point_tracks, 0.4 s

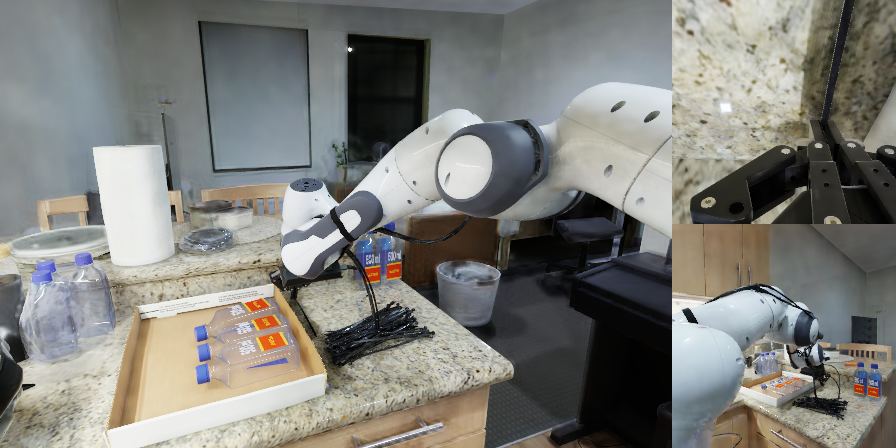R -114 182 971, -16 77 61, -92 10 -37, 6. Camera 438, -1 -97 -25
0: (297.2, 260.8, 0.897)
1: (297.5, 292.4, 0.976)
2: (287.9, 294.1, 0.966)

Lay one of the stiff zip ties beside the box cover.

0: (297.2, 261.1, 0.896)
1: (296.4, 293.0, 0.974)
2: (289.1, 294.3, 0.966)
